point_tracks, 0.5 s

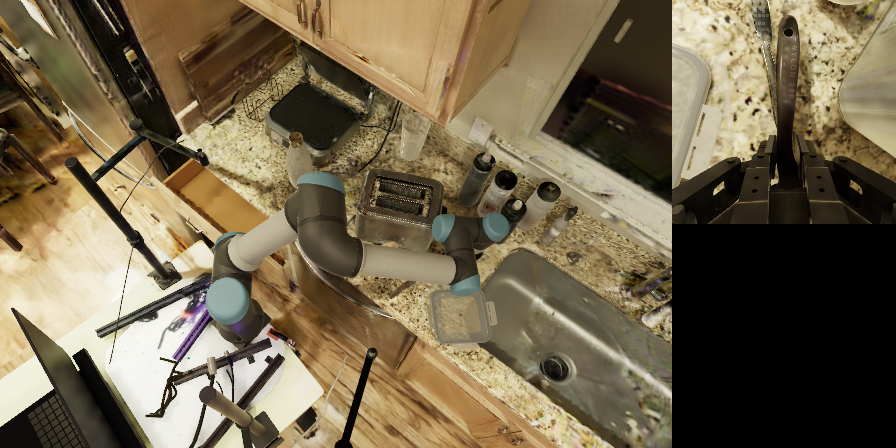R 362 113 1497, -24 38 89, -36 -89 28, 17. Camera 1435, 0 -46 -89
0: (465.8, 246.5, 1.389)
1: (450.1, 264.2, 1.492)
2: (445.2, 253.6, 1.502)

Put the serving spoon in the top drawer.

0: (470.0, 246.7, 1.364)
1: (453.0, 262.2, 1.469)
2: (450.3, 256.5, 1.475)
